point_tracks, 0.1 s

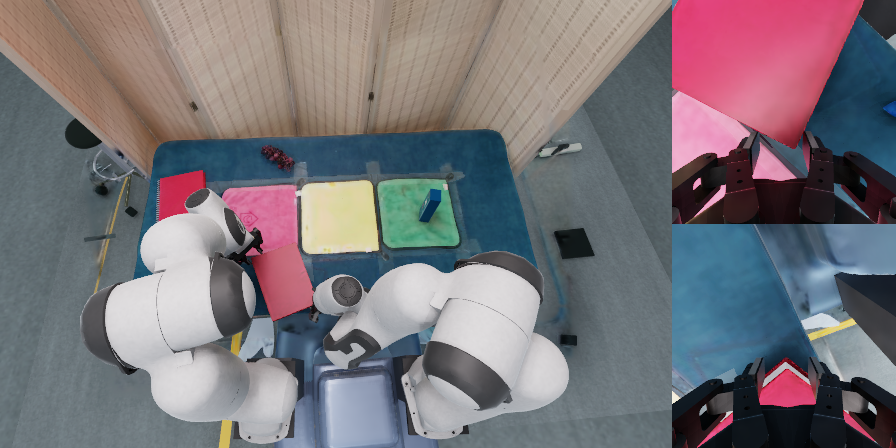R -60 246 1045, -26 29 92, -39 84 -38, 40. L -274 105 1097, 22 52 82, -66 70 -26, 40. Camera 1120, 0 -40 -92
0: (325.8, 298.7, 0.934)
1: (320.8, 293.1, 1.056)
2: (313.0, 310.8, 1.034)
10: (236.3, 238.0, 0.998)
11: (246.8, 262.2, 1.089)
12: (259.9, 249.1, 1.104)

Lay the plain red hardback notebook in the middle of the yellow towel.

0: (328.7, 280.8, 0.938)
1: (322.2, 275.4, 1.060)
2: (313.6, 292.1, 1.039)
10: (250.9, 229.8, 1.019)
11: (260.0, 256.6, 1.103)
12: (273.4, 244.4, 1.120)
